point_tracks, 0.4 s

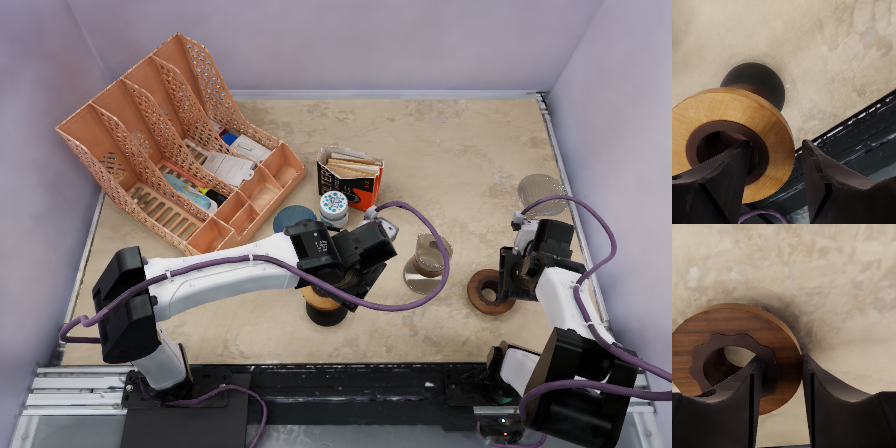R 362 140 997, 3 9 99, 99 9 -4, 31. L 14 122 872, 22 17 96, 80 53 -28, 44. Camera 966, 0 -48 -88
0: (530.0, 293.4, 0.877)
1: (496.4, 289.3, 0.998)
2: (521.0, 291.7, 0.995)
10: (328.0, 288.2, 0.756)
11: (357.9, 300.7, 0.863)
12: (329.6, 280.9, 0.880)

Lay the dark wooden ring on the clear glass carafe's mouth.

0: (532.8, 291.1, 0.865)
1: (506.1, 287.8, 0.985)
2: (515.8, 288.8, 0.984)
10: (327.8, 285.4, 0.746)
11: (358.0, 298.6, 0.853)
12: (329.2, 278.5, 0.871)
